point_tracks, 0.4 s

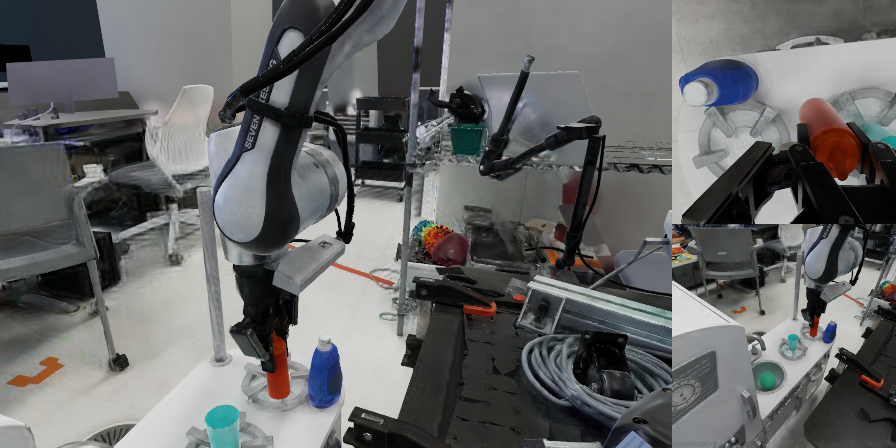R -92 200 676, 10 94 31, -42 32 -85, 33. Camera 563, 0 -94 -34
0: (262.9, 285.0, 0.639)
1: (284.1, 347.3, 0.699)
2: (265.2, 367.6, 0.653)

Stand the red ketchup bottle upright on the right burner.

0: (261.5, 269.9, 0.750)
1: (275.4, 330.1, 0.794)
2: (269.4, 336.2, 0.776)
